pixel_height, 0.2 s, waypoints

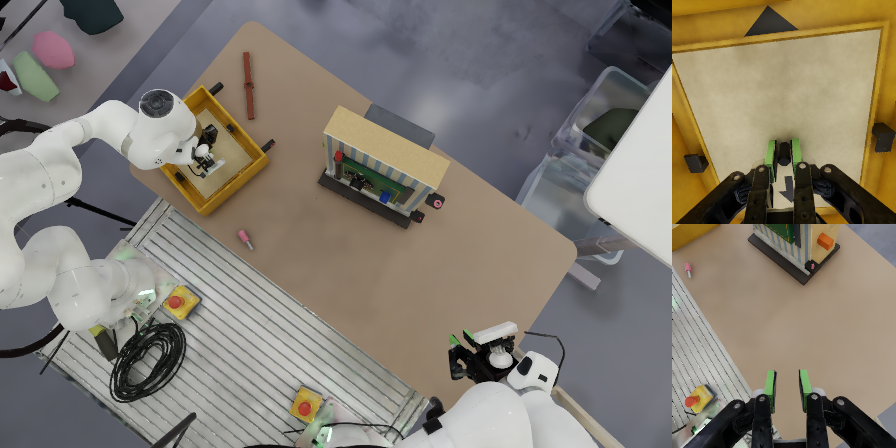R 259 960 -112, -27 86 44, 94 14 31, 23. L -383 1239 381, 0 100 0, -74 0 -67, 14. Camera 1267, 0 99 14, 100 0 0

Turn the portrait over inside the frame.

R461339307500500500499 L203150046500500500486
